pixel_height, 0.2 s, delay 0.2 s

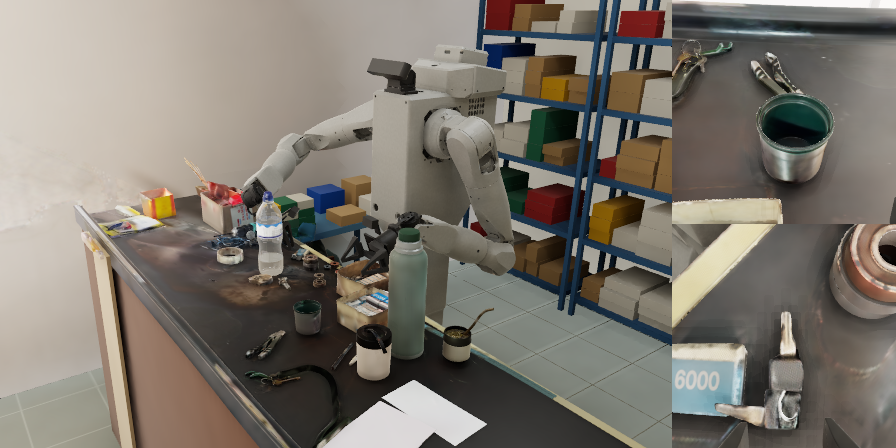R -158 793 1954, 59 80 -15, -26 1 -97, 31. L 51 683 1545, -78 35 -52, -57 -2 82, 89. Camera 844, 0 34 94, 100 0 0

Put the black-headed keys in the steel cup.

R296247049505498519501 L354264163
